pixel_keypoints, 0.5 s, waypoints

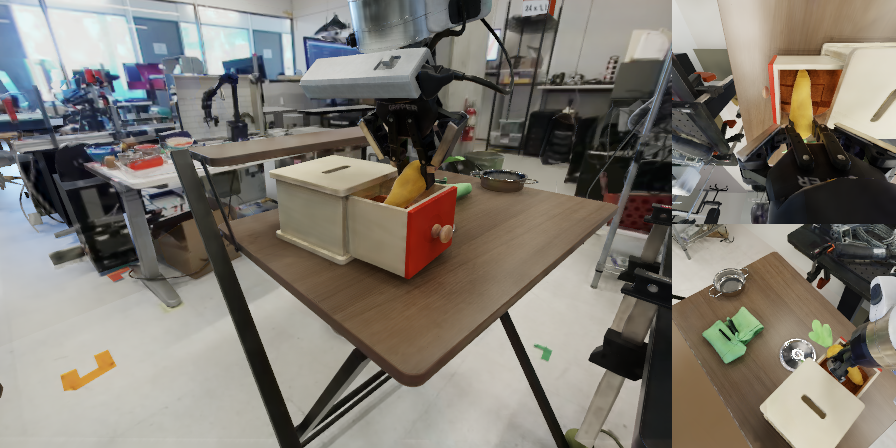R 110 -64 447, 25 78 58, -73 -24 64, 32. Camera 229, -3 -92 -39

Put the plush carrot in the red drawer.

R565305509583438531569435485
